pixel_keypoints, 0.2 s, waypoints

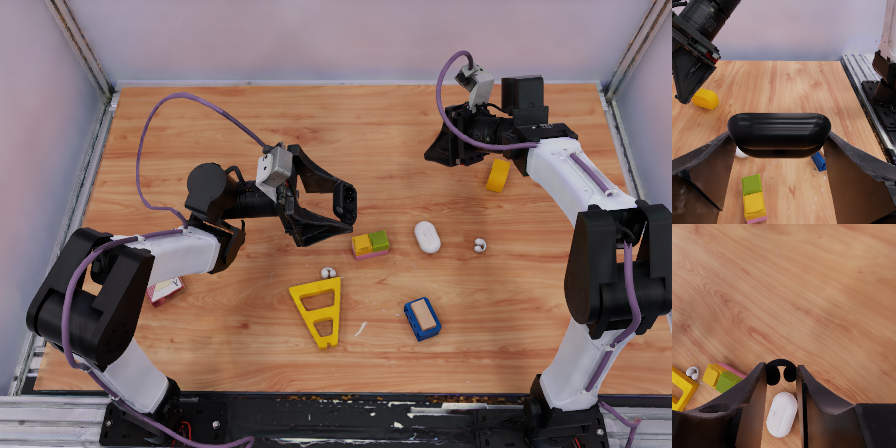R 179 -131 982, -64 -18 74, 76 -29 59, 26. L 13 -28 835, 99 -6 -15, -2 86 -51, 68. Camera 943, -3 -50 -86

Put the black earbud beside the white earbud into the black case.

R641394428566373399571366387 L433481500508493513509454488
